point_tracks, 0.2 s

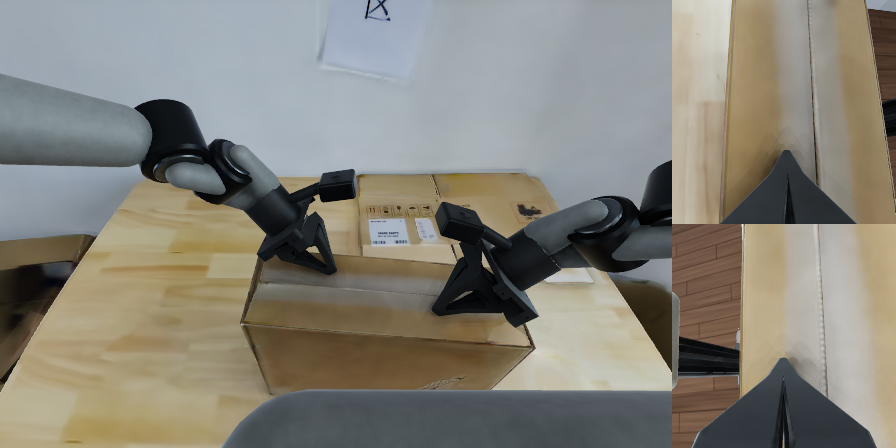R 134 106 419, -68 60 43, 9 -51 85, 0. L -11 60 460, 61 71 35, -10 51 -85, 0. Base. Camera 671, 1 -69 -72
0: (530.3, 255.2, 0.368)
1: (443.6, 314.0, 0.411)
2: (440.7, 302.4, 0.428)
10: (269.0, 204.2, 0.417)
11: (327.2, 272.0, 0.451)
12: (328.9, 263.0, 0.468)
base: (0.000, 0.000, 0.000)

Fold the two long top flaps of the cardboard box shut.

0: (529.1, 258.3, 0.371)
1: (443.5, 316.7, 0.414)
2: (440.6, 305.2, 0.431)
10: (269.5, 206.0, 0.418)
11: (327.6, 273.5, 0.452)
12: (329.3, 264.5, 0.469)
